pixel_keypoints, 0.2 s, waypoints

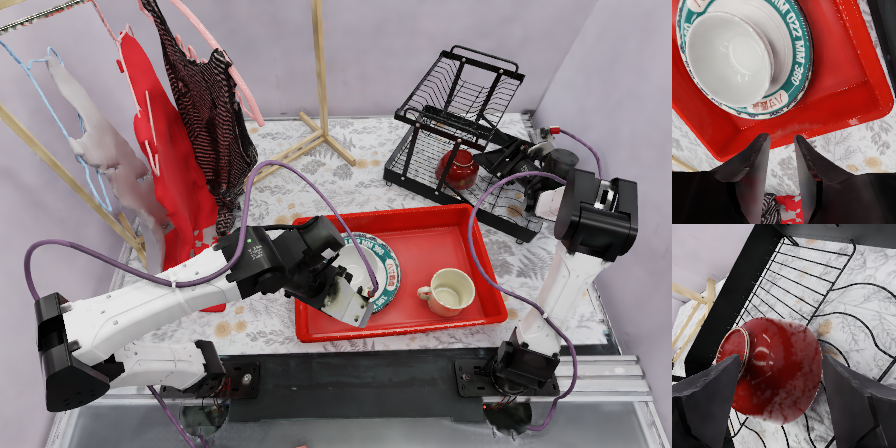R 389 -168 992, -45 -66 61, 68 19 71, 68. L -27 117 720, 44 36 82, -43 89 -16, 21. Camera 850, -3 -52 -86

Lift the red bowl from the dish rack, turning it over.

R701461482657416491669430486 L451567500480609499491575501
